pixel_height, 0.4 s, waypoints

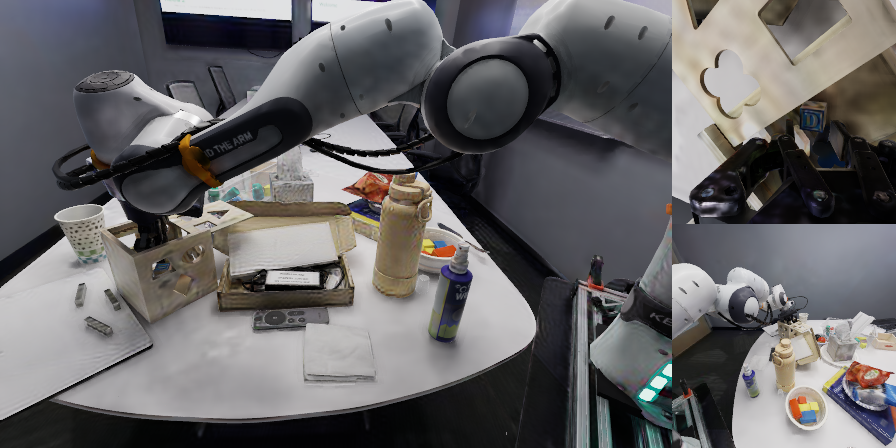R -336 361 573, -12 94 32, 19 34 -92, 36. Camera 443, 2 45 89, 100 -5 0

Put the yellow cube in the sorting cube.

R156214175500501500499
